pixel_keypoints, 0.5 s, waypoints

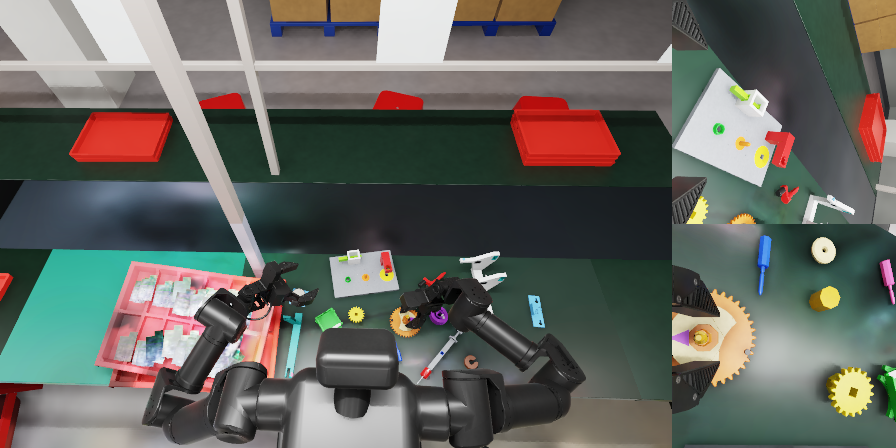R 248 327 1297, -31 58 75, -28 -81 51, 44. L -86 178 1245, 68 -17 72, 62 66 -43, 108. Camera 1319, -2 -53 -85

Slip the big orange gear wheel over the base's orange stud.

R586620506570646514568638497
